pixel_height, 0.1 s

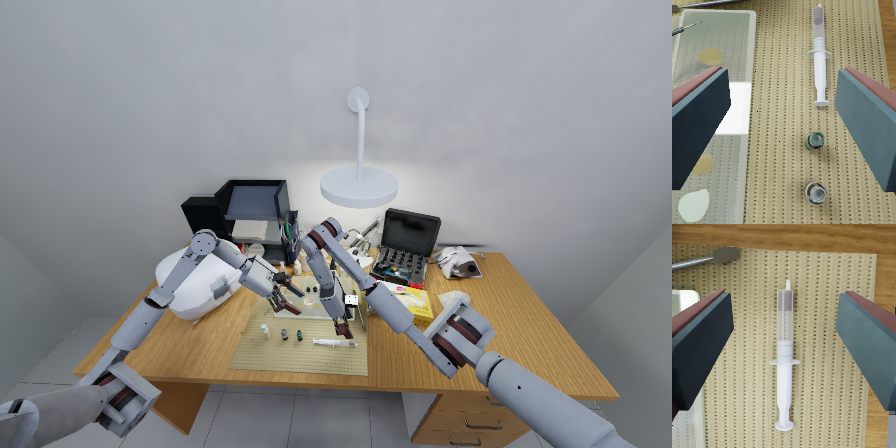R 32 625 380, 30 95 -1, -5 1 -100, 54. L -117 584 430, 65 76 -3, -4 0 -100, 53. Base. Camera 734, -1 57 82, 100 1 0

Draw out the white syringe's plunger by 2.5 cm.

R349324115501500500501 L299300155501500500501
